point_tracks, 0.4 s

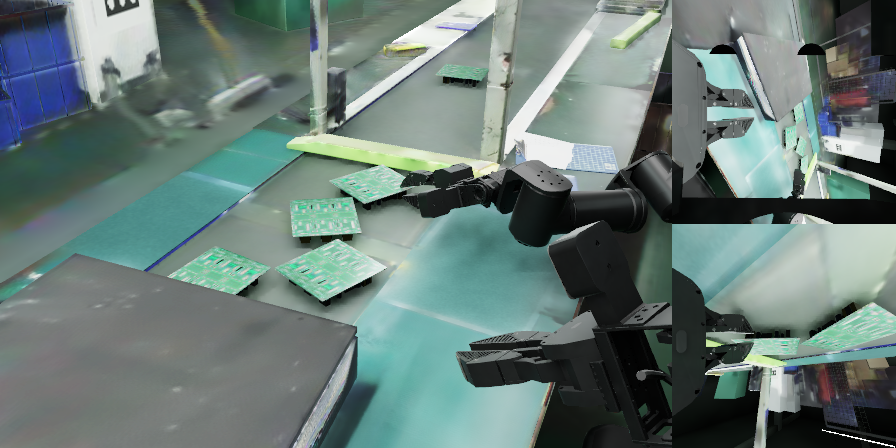R 156 -72 1416, -51 1 86, -23 -96 -13, 18. L 143 138 679, -52 19 83, 77 -31 56, 18. Camera 664, -1 -87 -50
0: (446.7, 187.0, 1.313)
1: (411.7, 199.0, 1.418)
2: (407.8, 181.4, 1.413)
10: (573.5, 355.6, 0.579)
11: (489.0, 351.7, 0.689)
12: (464.8, 367.2, 0.668)

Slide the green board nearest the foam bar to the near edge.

0: (443.4, 185.5, 1.317)
1: (408.5, 196.8, 1.422)
2: (405.0, 180.9, 1.418)
10: (573.5, 355.6, 0.579)
11: (488.9, 351.7, 0.689)
12: (464.8, 367.2, 0.668)
